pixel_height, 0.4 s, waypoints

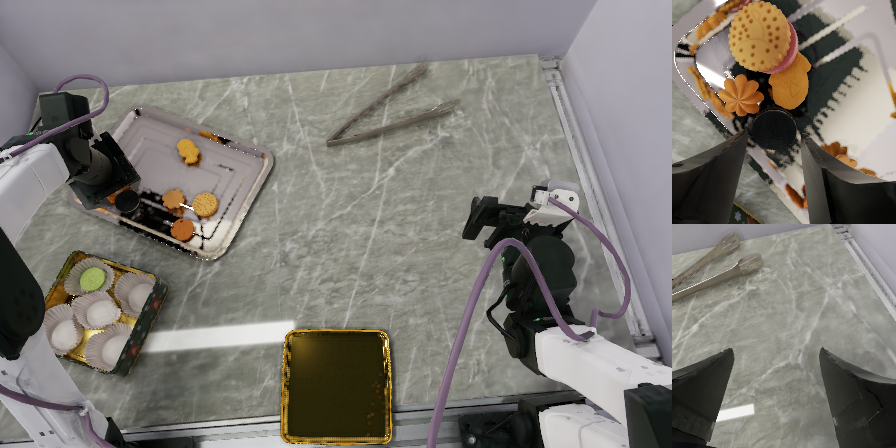R 264 672 317, 9 18 98, 99 8 -11, 83. L -424 749 391, -22 91 34, 82 -1 57, 54. Camera 790, -2 92 39, 100 2 0

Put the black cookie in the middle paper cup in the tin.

R504206118 L123198019496500499501
